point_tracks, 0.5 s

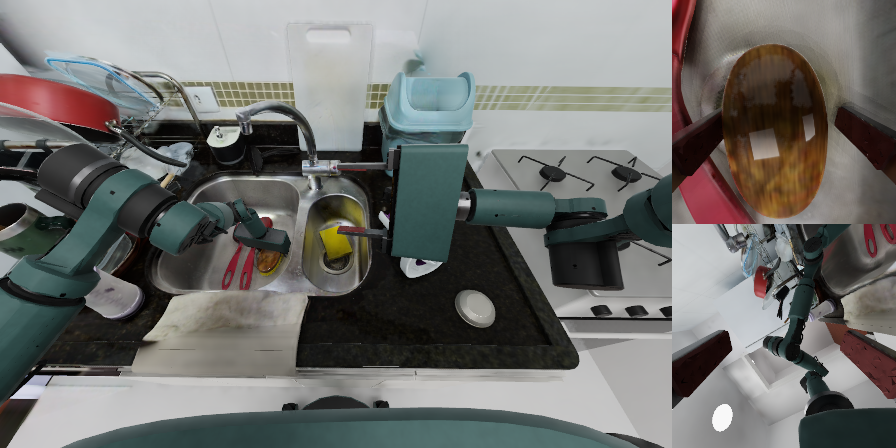R 16 -35 332, -98 -7 21, 1 93 36, 85. L -220 96 799, 3 48 88, 98 17 -12, 83. Base. Head 0 52. Camera 512, 0 -62 -78
0: (434.6, 204.7, 0.308)
1: (347.1, 162.8, 0.313)
2: (346.4, 233.4, 0.351)
10: (262.5, 236.7, 0.693)
11: (287.2, 254.2, 0.792)
12: (259.3, 248.9, 0.805)
base: (0.000, 0.000, 0.000)
head: (0.001, 0.900)

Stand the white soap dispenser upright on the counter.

0: (434.6, 204.8, 0.308)
1: (347.1, 162.7, 0.313)
2: (346.4, 233.6, 0.352)
10: (260.5, 234.1, 0.680)
11: (285.6, 252.1, 0.779)
12: (257.6, 246.9, 0.791)
head: (0.000, 0.902)
